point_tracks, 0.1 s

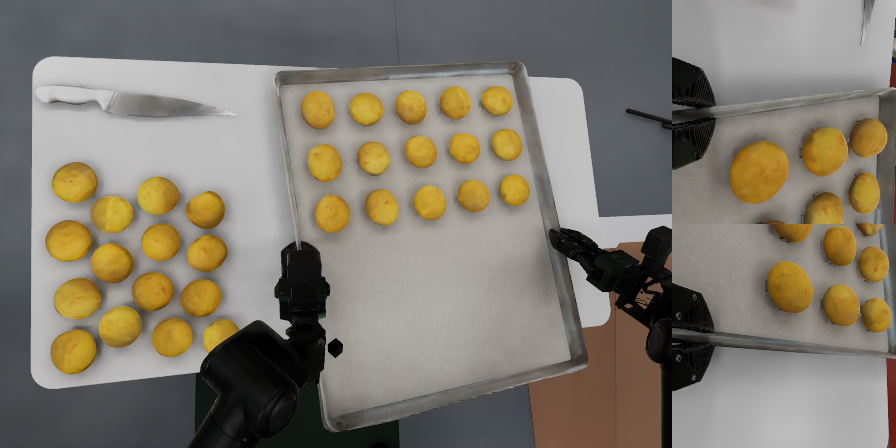R 488 20 962, -43 -52 74, 90 -21 38, 8. L -70 44 832, -11 -56 82, 99 -2 12, 9. Camera 857, 23 -11 -97
0: (603.4, 264.9, 0.873)
1: (551.2, 234.3, 0.956)
2: (560.1, 231.6, 0.967)
10: (302.0, 289.7, 0.734)
11: (306.8, 246.9, 0.834)
12: (291.9, 247.3, 0.831)

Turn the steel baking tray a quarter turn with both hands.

0: (610.1, 277.5, 0.861)
1: (559.4, 243.2, 0.945)
2: (566.0, 241.5, 0.953)
10: (303.2, 287.1, 0.723)
11: (308.4, 243.3, 0.822)
12: (297.8, 243.0, 0.820)
